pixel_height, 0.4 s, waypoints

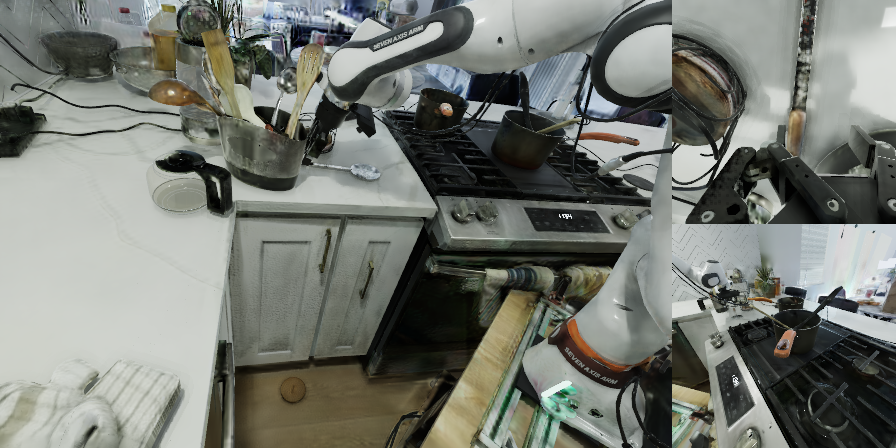R -13 409 774, -35 93 7, 2 9 -100, 60. Camera 451, 10 63 77, 99 -16 0

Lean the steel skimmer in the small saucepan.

R299162013502502502499
